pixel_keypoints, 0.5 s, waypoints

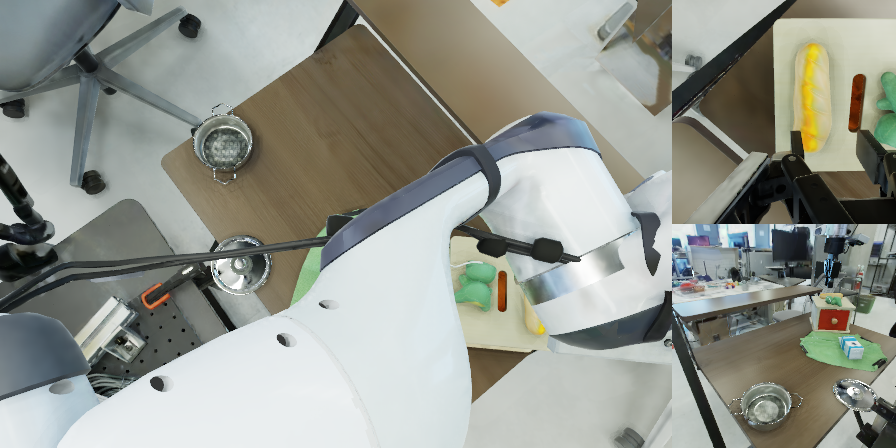R 270 69 663, 0 25 97, -100 -8 2, 45. Camera 832, 0 -25 -97

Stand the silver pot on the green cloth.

R577419562584467552543464551
